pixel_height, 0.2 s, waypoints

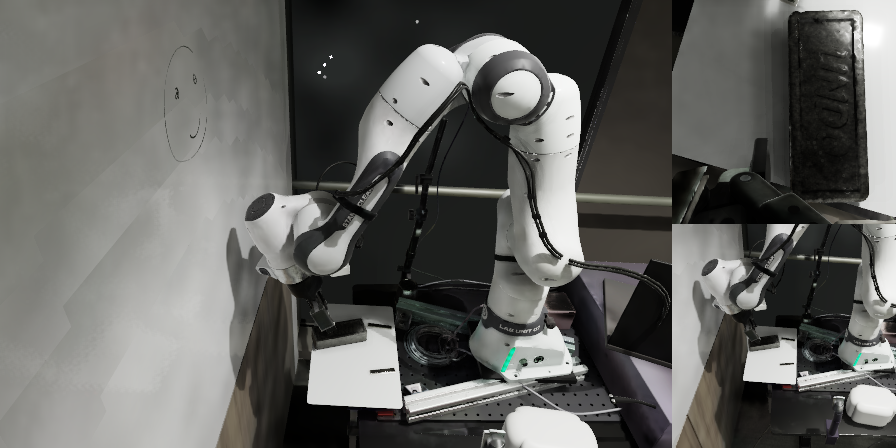R -19 762 751, 36 93 10, 25 1 -97, 77. Camera 893, 0 56 83, 100 0 0

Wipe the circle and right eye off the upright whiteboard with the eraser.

R337328088499498499501
